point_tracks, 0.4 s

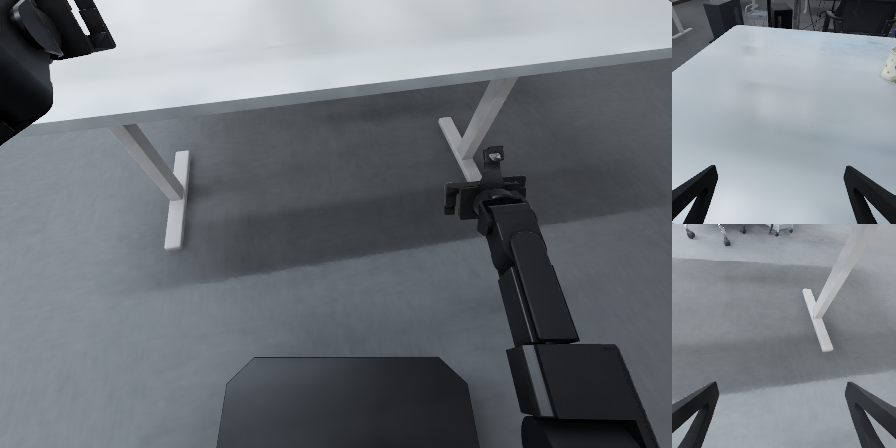R 293 -82 636, 8 -47 88, 99 -9 -14, 99. L -399 -283 430, -33 -55 77, 93 -32 18, 99. Base. Camera 353, 0 -49 -87
0: (495.4, 209.3, 0.531)
1: (444.5, 188.4, 0.645)
2: (503.4, 182.4, 0.628)
10: (18.9, 32.7, 0.338)
11: (103.0, 19.7, 0.441)
12: (12.1, 36.2, 0.420)
base: (0.000, 0.000, 0.000)

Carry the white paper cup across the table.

0: (495.4, 209.3, 0.531)
1: (444.5, 188.4, 0.645)
2: (503.3, 182.4, 0.628)
10: (18.8, 32.6, 0.338)
11: (103.0, 19.7, 0.441)
12: (12.1, 36.1, 0.420)
base: (0.019, 0.004, -0.028)
